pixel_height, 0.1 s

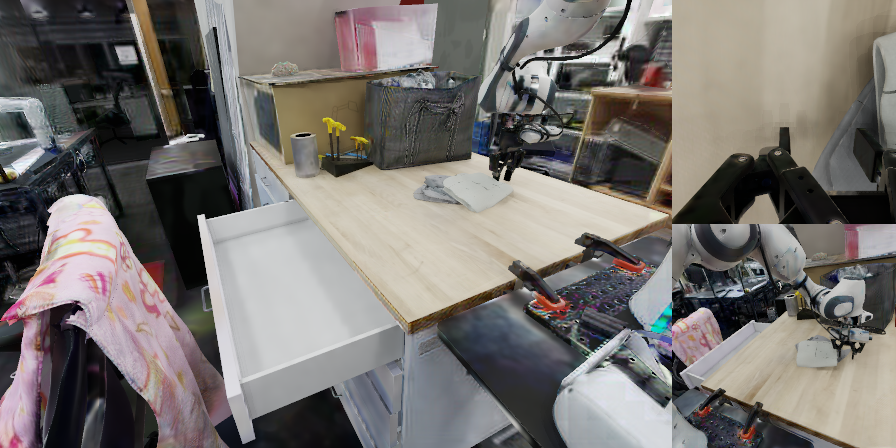R 516 423 1009, -7 100 -1, -90 -6 -43, 52. Camera 629, -3 48 88, 100 7 0

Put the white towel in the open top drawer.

R504178221499499494499
